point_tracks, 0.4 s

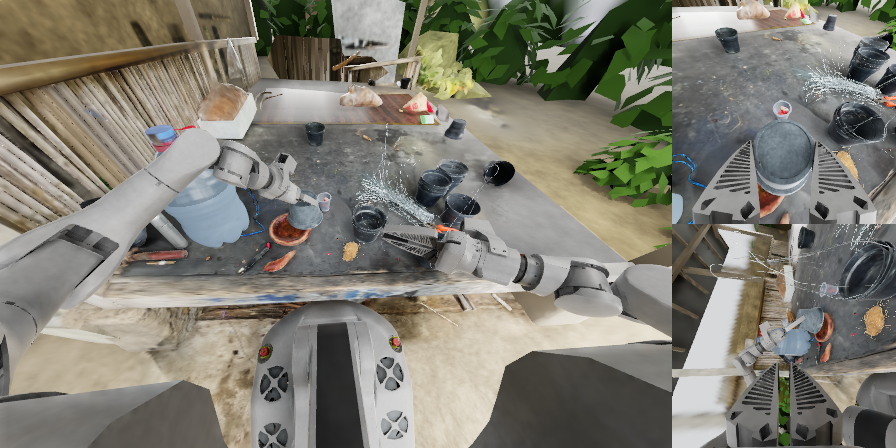R 131 23 461, -89 -25 39, 15 64 75, 19. L -127 -95 729, 26 11 96, 91 32 -28, 105. Base. Head -5 50. Camera 699, 3 -65 -76
0: (443.8, 248.0, 0.414)
1: (390.0, 228.6, 0.446)
2: (389.0, 238.1, 0.475)
10: (287.2, 191.0, 0.613)
11: (317.3, 204.0, 0.711)
12: (289.7, 195.1, 0.746)
base: (0.000, 0.000, 0.000)
head: (-0.080, 0.869)

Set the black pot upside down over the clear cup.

0: (443.8, 248.0, 0.414)
1: (390.0, 228.4, 0.446)
2: (389.0, 238.2, 0.476)
10: (287.7, 187.3, 0.616)
11: (316.4, 200.5, 0.717)
12: (289.5, 191.1, 0.748)
